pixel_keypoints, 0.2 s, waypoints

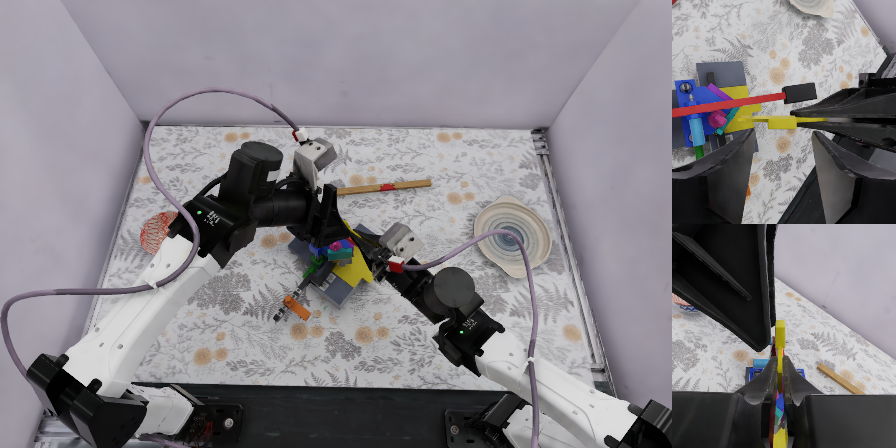R 35 19 698, -72 -65 24, 69 -70 16, 3. L 0 -1 692, 78 -6 62, 58 41 -70, 47. Camera 909, 0 -46 -89

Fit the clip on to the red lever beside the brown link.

R573586500516521500523510499 L443503495516507493491481498
